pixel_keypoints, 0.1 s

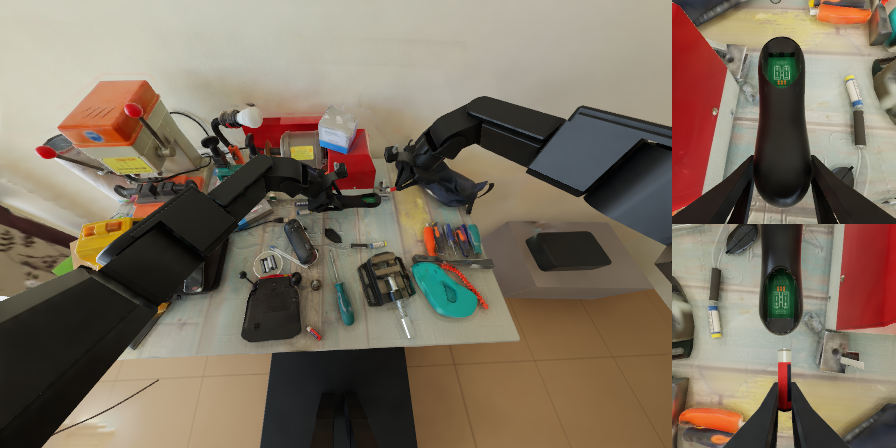R 174 -104 582, -37 50 78, -11 -86 49, 9. L 9 -64 611, 69 29 66, 9 87 -48, 42. Base. Camera 594, 1 -49 -87

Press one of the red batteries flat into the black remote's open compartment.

R595394501564448505562438498 L471450541503485541502463532 B500500500
